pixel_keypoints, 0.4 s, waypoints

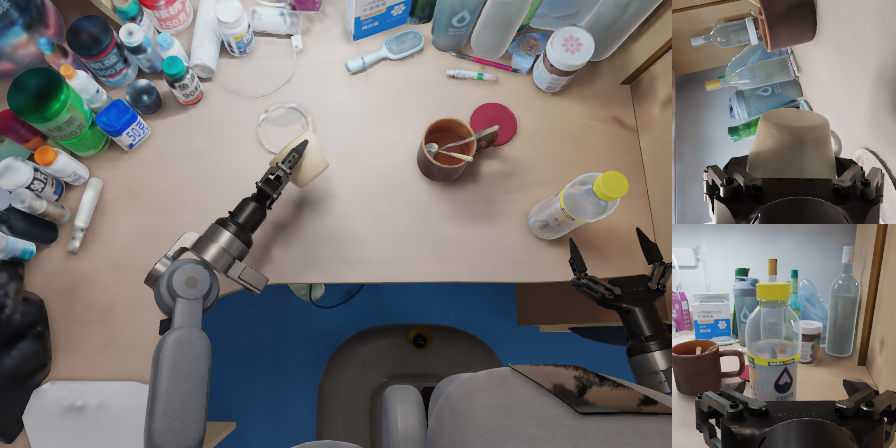R 422 13 731, -13 -88 45, 99 -15 -1, 103. L -60 -125 791, 56 -77 30, -26 18 95, 88. Camera 855, -2 -23 -97

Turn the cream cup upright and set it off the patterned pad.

L455538494471435437503449520
